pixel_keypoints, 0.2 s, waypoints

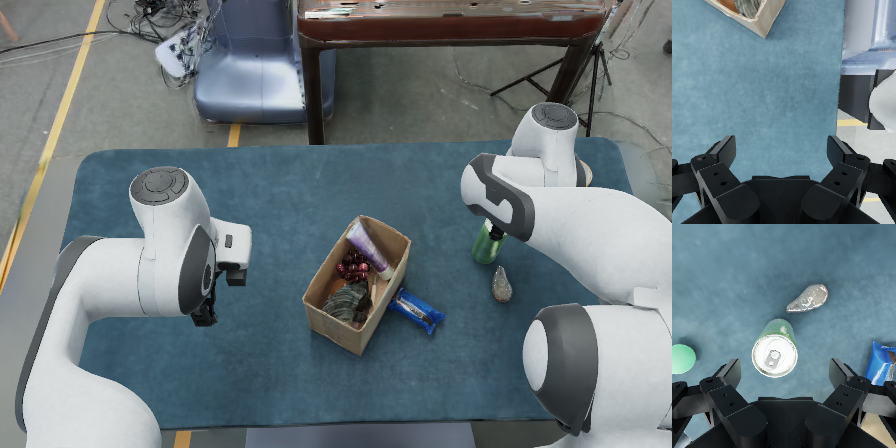R 345 -9 1122, 2 49 87, -48 77 -42, 85. L -210 121 931, 0 52 86, 1 86 -52, 85. Camera 1166, -1 -49 -87

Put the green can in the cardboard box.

R680445518674463516654519517
